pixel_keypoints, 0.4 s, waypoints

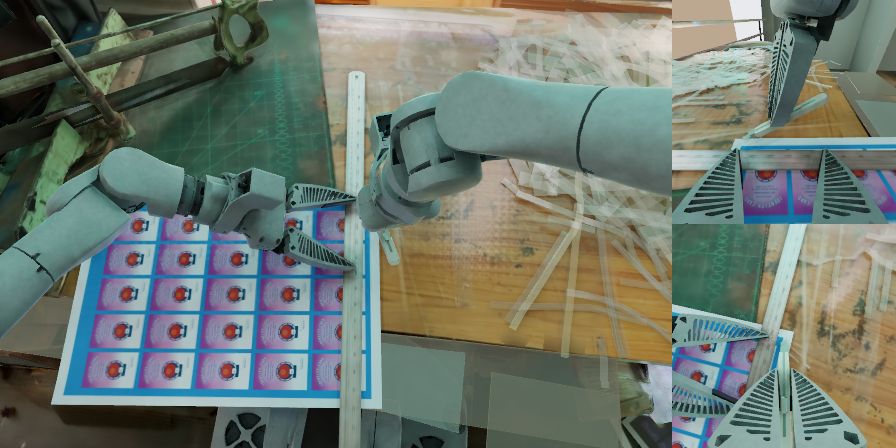R 69 -5 811, -6 20 98, 98 -19 10, 14. L 18 13 840, 88 20 43, -3 93 -38, 103. Camera 802, -4 -39 -92

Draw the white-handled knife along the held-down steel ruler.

R559470507539500507551496505 L441491505509567507510465506
